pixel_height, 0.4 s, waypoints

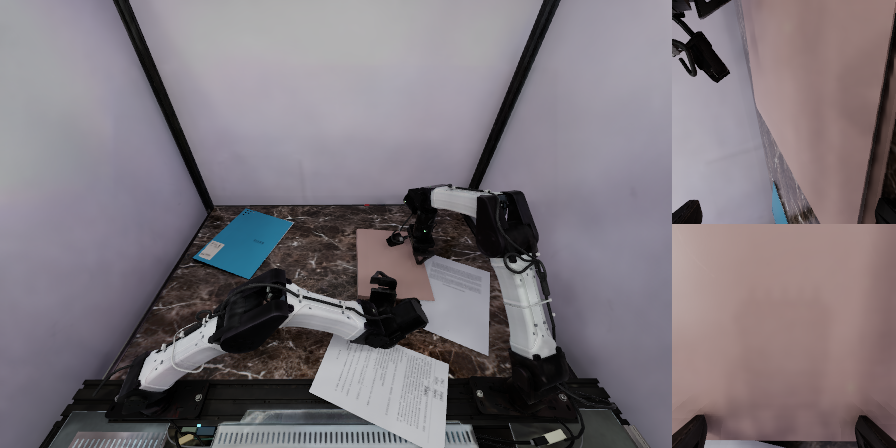R 284 654 604, 3 100 0, 4 0 100, 86. L 118 622 432, 6 34 94, -11 94 -33, 96. Camera 675, 0 65 76, 100 1 0

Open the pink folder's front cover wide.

R418260000490498500499 L379292055501500500501
